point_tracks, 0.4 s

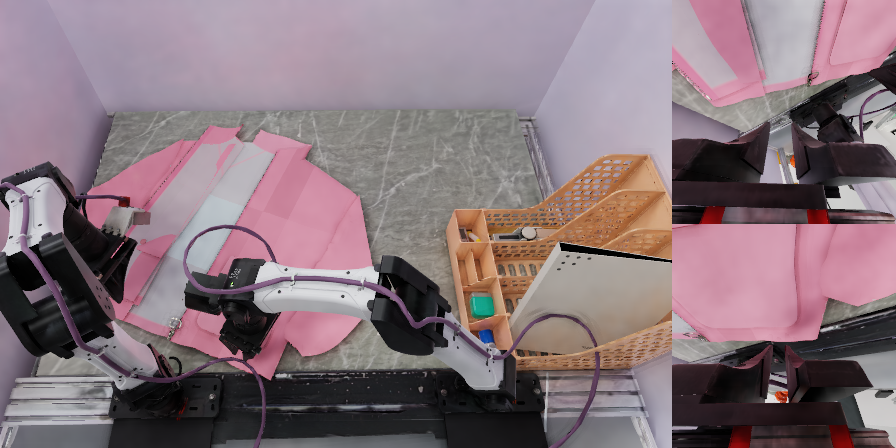R -177 239 885, -10 48 87, 89 43 -14, 21. L -417 126 869, 26 61 75, 88 16 -44, 35. Camera 937, 2 -52 -86
0: (237.6, 332.1, 0.781)
1: (234.0, 344.8, 0.888)
2: (252.5, 354.8, 0.882)
10: (68.4, 255.5, 0.779)
11: (122.6, 295.0, 0.857)
12: (102.9, 288.3, 0.881)

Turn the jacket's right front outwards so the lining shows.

0: (269.1, 306.7, 0.752)
1: (258.3, 323.2, 0.858)
2: (278.5, 331.8, 0.856)
10: (103.9, 274.7, 0.770)
11: (150.5, 309.4, 0.859)
12: (127.2, 301.7, 0.876)
